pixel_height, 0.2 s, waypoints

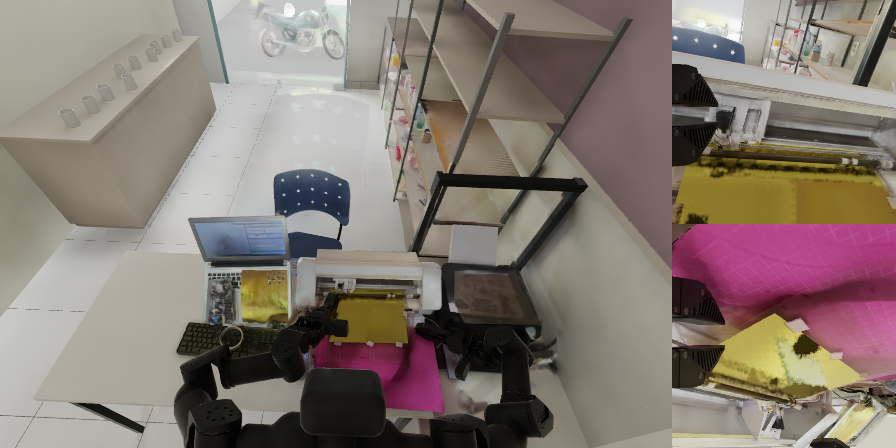R 361 1167 539, -76 42 50, -35 -91 24, 20. L 27 1060 611, 34 39 85, 12 88 -45, 14. Camera 1293, 2 73 69, 100 -3 0

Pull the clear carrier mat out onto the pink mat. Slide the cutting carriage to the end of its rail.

R418327121510485489499 L349295212510507516499
